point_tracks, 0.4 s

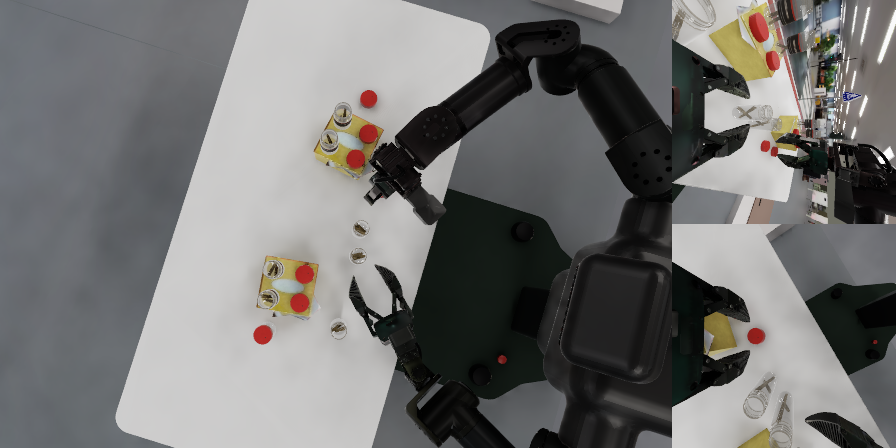R 113 -88 1322, -1 8 100, -73 68 -6, 57. L 67 110 1294, -42 -82 38, 90 -44 4, 53. Camera 1372, 0 -7 -100
0: (390.2, 178.1, 1.202)
1: (396.9, 175.0, 1.324)
2: (372.9, 197.5, 1.320)
10: (389.5, 319.5, 1.249)
11: (379.7, 265.5, 1.296)
12: (350.9, 279.8, 1.293)

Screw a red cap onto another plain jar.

0: (389.9, 178.3, 1.205)
1: (396.7, 175.1, 1.327)
2: (373.1, 197.4, 1.323)
10: (390.0, 318.4, 1.252)
11: (380.5, 264.5, 1.299)
12: (351.3, 278.9, 1.297)
